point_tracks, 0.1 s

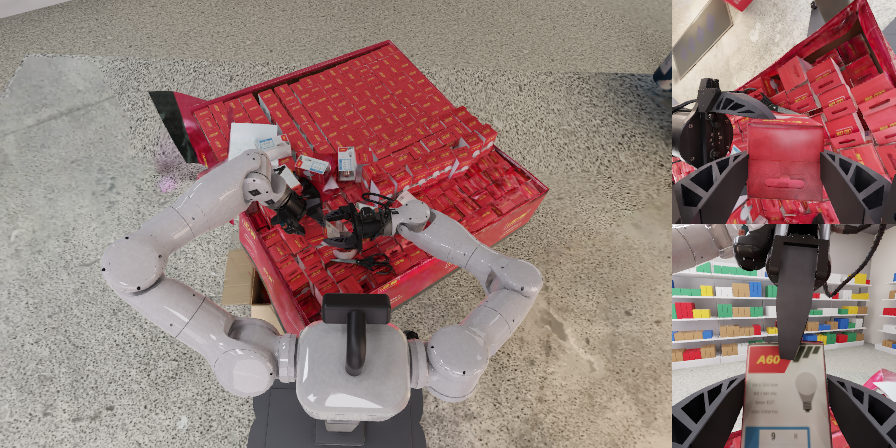R -29 20 1116, -99 11 -10, -15 -86 49, 58. L -60 12 1097, 49 49 72, -87 35 35, 59. Camera 1169, 2 -50 -87
0: (367.8, 226.3, 1.128)
1: (327.4, 243.7, 1.097)
2: (323.6, 219.3, 1.136)
10: (288.8, 205.7, 1.010)
11: (302.0, 233.5, 1.111)
12: (326.5, 223.5, 1.083)

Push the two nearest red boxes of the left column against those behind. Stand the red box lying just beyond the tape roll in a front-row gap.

0: (367.8, 226.1, 1.128)
1: (327.3, 243.1, 1.098)
2: (323.7, 219.6, 1.135)
10: (288.7, 205.7, 1.010)
11: (303.2, 233.1, 1.109)
12: (325.8, 223.7, 1.083)
